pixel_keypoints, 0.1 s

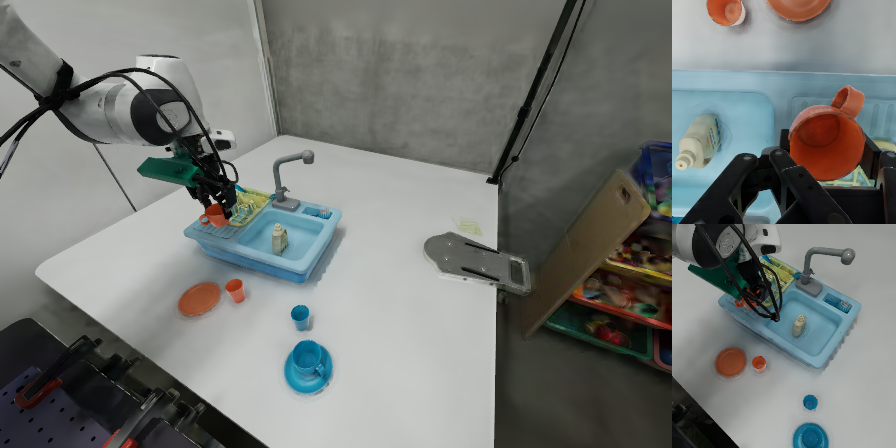R -306 -30 667, 1 77 64, -93 -22 28, 57. Camera 564, 0 -78 -63

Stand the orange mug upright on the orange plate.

R367419496389484503377480486
